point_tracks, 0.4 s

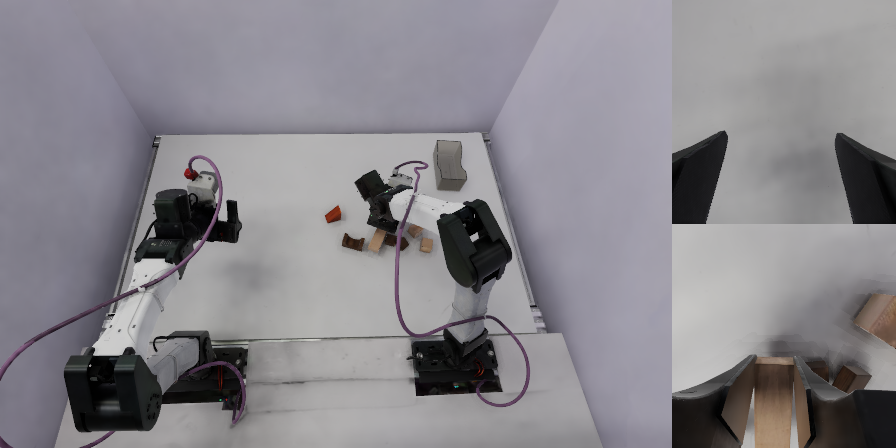R 142 -1 1067, 23 0 97, 91 34 -22, 30. L -285 -8 906, 20 -39 90, 98 16 -15, 91. Camera 952, 3 -51 -86
0: (380.0, 223.6, 0.950)
1: (376.5, 220.9, 1.072)
2: (392.6, 226.7, 1.062)
10: (194.6, 241.8, 0.798)
11: (242.2, 224.4, 0.897)
12: (200.8, 217.5, 0.914)

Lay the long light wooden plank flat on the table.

0: (367.2, 216.1, 0.897)
1: (358.9, 213.9, 1.017)
2: (372.3, 215.1, 1.016)
10: (194.5, 241.7, 0.798)
11: (242.1, 224.3, 0.897)
12: (200.7, 217.4, 0.914)
